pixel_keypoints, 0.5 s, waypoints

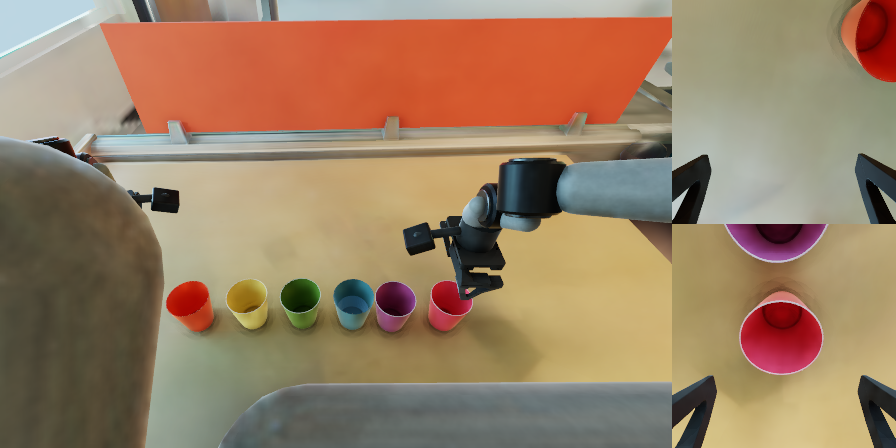R 216 86 582, 0 70 72, 0 -72 70, 89. L -378 42 620, 0 69 72, 33 68 -65, 90. Base. Camera 634, 0 -70 -72

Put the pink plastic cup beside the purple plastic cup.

done
